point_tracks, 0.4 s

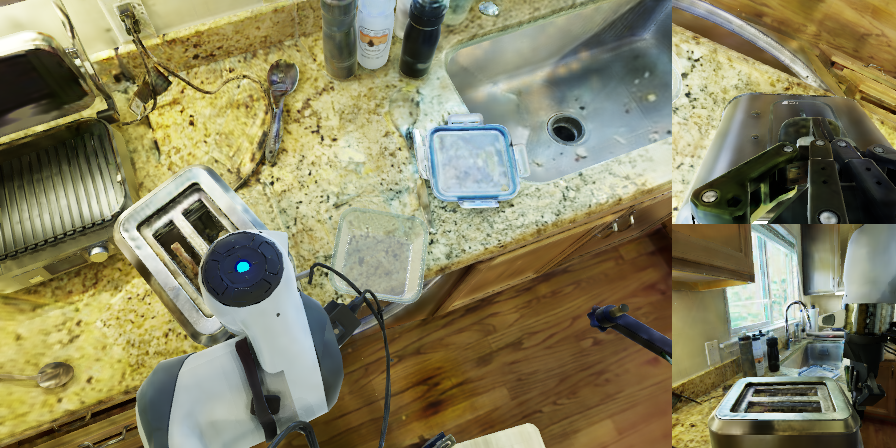R -102 153 725, -7 34 94, -71 64 -29, 0. Camera 883, 0 -38 -92
0: (261.5, 313.5, 0.613)
1: (272.2, 322.5, 0.728)
2: (262.0, 331.9, 0.722)

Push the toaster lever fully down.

0: (267.0, 320.4, 0.648)
1: (277.7, 326.6, 0.763)
2: (267.9, 335.4, 0.758)
